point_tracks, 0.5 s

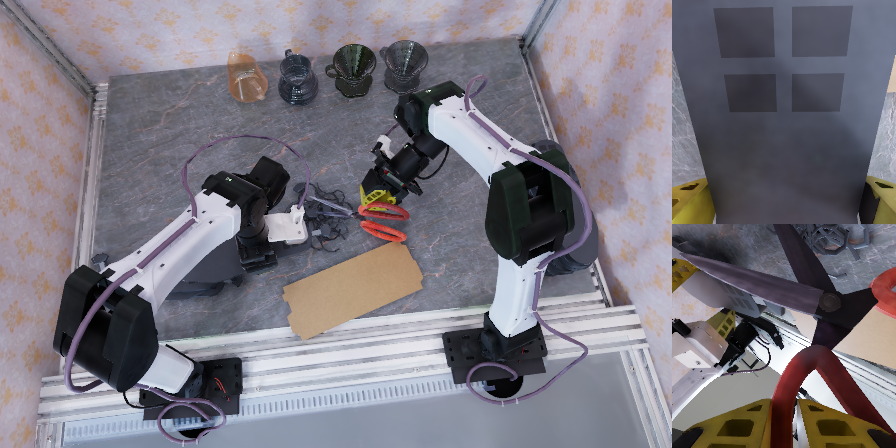R 64 -41 785, -65 66 38, 74 44 50, 10. L -154 47 824, -2 36 93, 27 90 -34, 66. Camera 878, -2 -33 -94
0: (413.6, 158.2, 0.740)
1: (363.3, 199.0, 0.778)
2: (374.3, 206.3, 0.793)
10: (249.9, 226.4, 0.712)
11: (264.8, 266.8, 0.810)
12: (256.0, 228.1, 0.839)

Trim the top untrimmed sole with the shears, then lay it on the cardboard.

0: (403.8, 149.8, 0.731)
1: (358.4, 194.2, 0.779)
2: (366.4, 199.0, 0.787)
10: (249.5, 244.6, 0.701)
11: (268.5, 269.9, 0.808)
12: (254.1, 254.0, 0.819)
